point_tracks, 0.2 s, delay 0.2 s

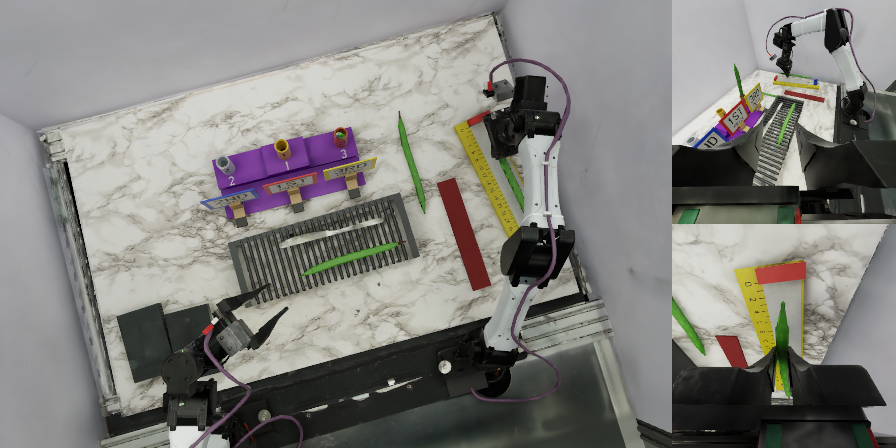R 374 -171 1302, -8 -9 99, 94 -32 5, 17. L -114 140 1036, 79 -61 7, 62 78 -9, 49. Camera 1342, 0 -11 -99
0: (519.3, 146.9, 1.183)
1: (490.9, 152.0, 1.301)
2: (505.8, 146.9, 1.303)
10: (221.0, 341.6, 1.027)
11: (285.0, 315.4, 1.032)
12: (262.1, 285.5, 1.039)

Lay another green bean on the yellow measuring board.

0: (518.5, 147.1, 1.190)
1: (494.6, 152.1, 1.310)
2: (502.6, 149.1, 1.310)
10: (221.1, 341.7, 1.028)
11: (285.3, 315.8, 1.033)
12: (261.9, 285.2, 1.040)
